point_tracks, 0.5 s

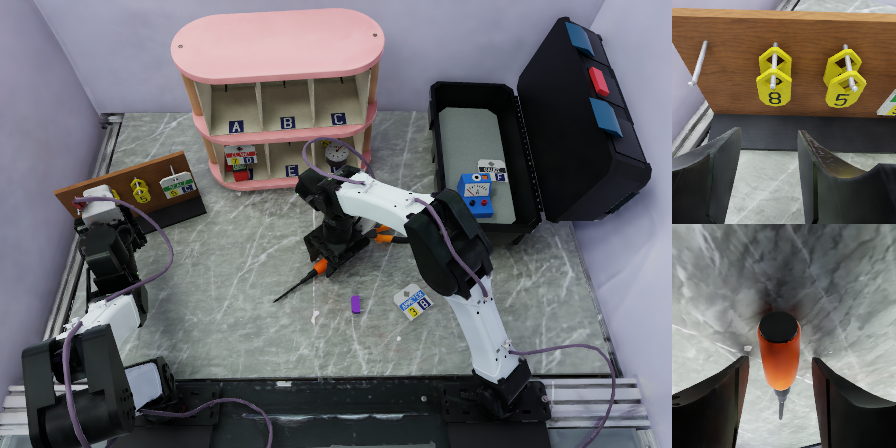R -25 85 1057, -1 53 85, 65 65 -39, 44. L -438 -7 963, -42 -66 62, 91 -35 24, 39. Camera 961, 2 -52 -85
0: (324.0, 235.2, 0.955)
1: (315.0, 253.3, 1.070)
2: (334.1, 273.6, 1.045)
10: (123.1, 263.9, 0.889)
11: (129.4, 215.3, 0.971)
12: (98.8, 225.8, 0.956)

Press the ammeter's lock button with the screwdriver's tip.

0: (324.2, 235.5, 0.955)
1: (321.7, 260.7, 1.061)
2: (327.7, 266.9, 1.053)
10: (123.1, 263.9, 0.889)
11: (129.6, 215.3, 0.971)
12: (98.6, 225.8, 0.956)
